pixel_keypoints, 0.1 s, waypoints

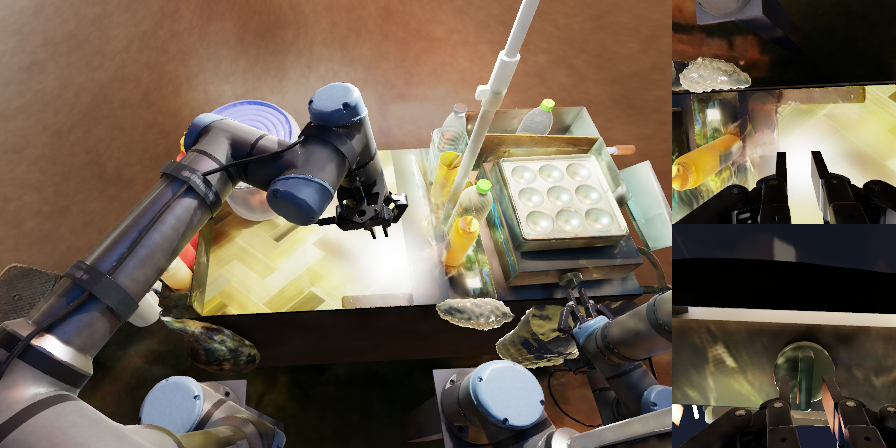R 587 173 959, -4 -86 51, -100 8 5, 25. L 85 13 769, 28 57 77, -96 16 22, 19. Camera 984, -2 -51 -86

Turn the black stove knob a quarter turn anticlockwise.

R755673506748599505726600506 L530452500532512501554507499
